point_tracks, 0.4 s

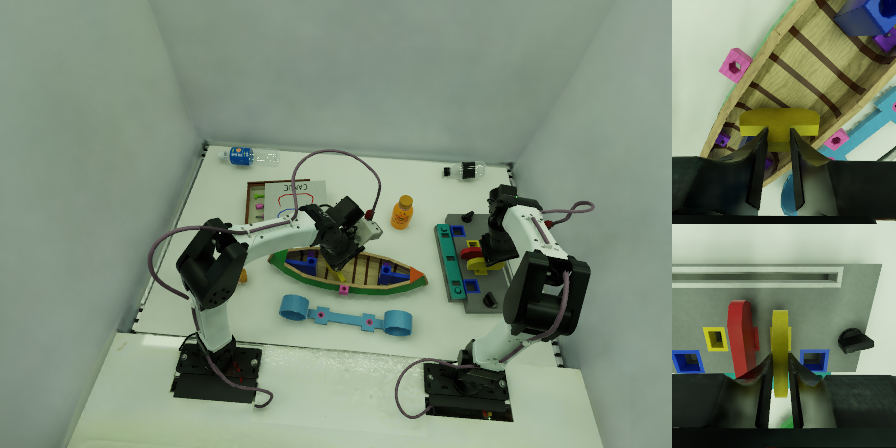R 422 101 965, 40 51 76, 1 82 -57, 14. L 7 107 972, 32 37 87, 50 72 -49, 22. Camera 944, 2 -56 -83
0: (487.1, 239.7, 0.874)
1: (488.5, 255.3, 0.975)
2: (491.8, 266.3, 0.956)
10: (323.5, 249.6, 0.867)
11: (342.5, 268.9, 0.961)
12: (334.9, 257.2, 0.982)

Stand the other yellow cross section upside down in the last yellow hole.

0: (487.1, 239.7, 0.874)
1: (489.2, 257.5, 0.971)
2: (491.1, 264.0, 0.960)
10: (334.2, 251.0, 0.853)
11: (346.3, 259.2, 0.965)
12: (340.0, 255.9, 0.970)
